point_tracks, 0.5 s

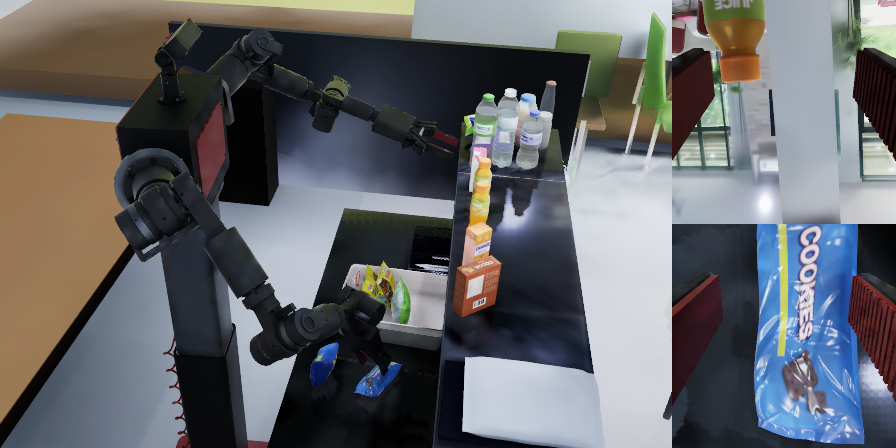R 104 387 1992, 22 59 77, 81 33 -48, 58. L 313 -203 1966, 91 40 -12, 36 -58 73, 63. Camera 1513, 0 -83 -56
0: (365.8, 345.2, 1.899)
1: (362.2, 359.6, 2.010)
2: (386.1, 371.7, 1.973)
10: (411.1, 131.3, 1.980)
11: (455.7, 140.9, 1.996)
12: (448.3, 156.6, 1.935)

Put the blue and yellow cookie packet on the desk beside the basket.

0: (365.8, 338.3, 1.886)
1: (361.9, 353.1, 1.998)
2: (386.6, 365.5, 1.959)
10: (411.2, 131.2, 1.980)
11: (455.8, 140.7, 1.996)
12: (448.2, 156.6, 1.935)
